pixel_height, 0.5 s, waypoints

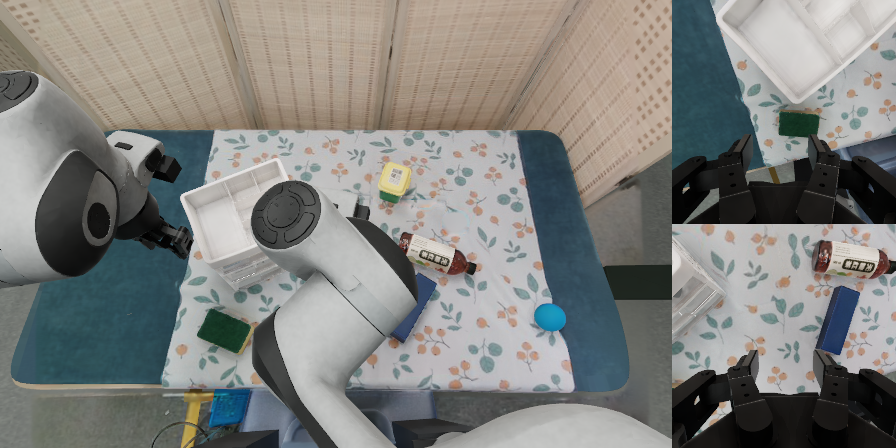R 1 606 197, 16 98 15, 95 -11 -28, 50. L -284 538 222, -1 100 0, 96 1 -29, 50. Camera 872, -1 90 43, 100 1 0

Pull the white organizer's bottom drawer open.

R307278216504453490501 L174231322499450498499
